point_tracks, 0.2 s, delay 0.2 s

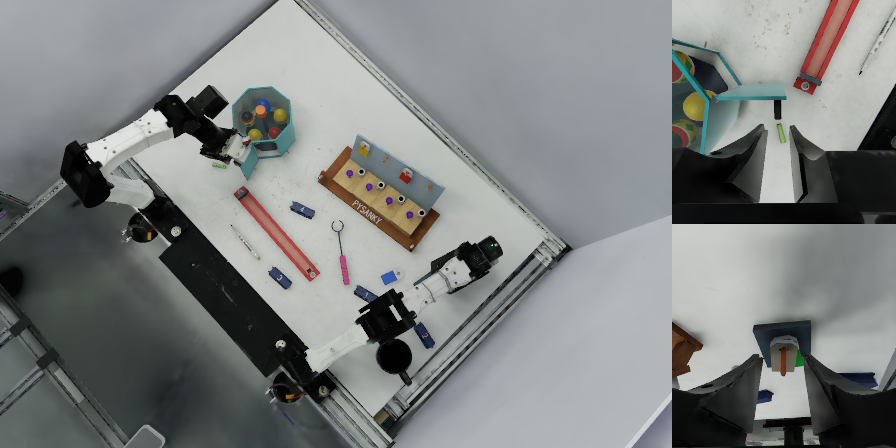R 289 150 1444, 2 20 98, 46 87 -19, 42. L -286 -181 1413, 49 44 75, -43 87 -22, 25. Camera 1487, 0 -22 -98
0: (449.1, 273.6, 1.326)
1: (435.2, 268.3, 1.450)
2: (446.4, 288.1, 1.438)
10: (199.5, 131.7, 1.322)
11: (226.1, 164.1, 1.408)
12: (234.1, 149.9, 1.418)

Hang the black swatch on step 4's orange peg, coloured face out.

0: (447.2, 274.7, 1.339)
1: (433.1, 269.7, 1.462)
2: (443.9, 289.6, 1.450)
10: (199.5, 131.7, 1.322)
11: (226.0, 164.2, 1.407)
12: (234.1, 149.9, 1.418)
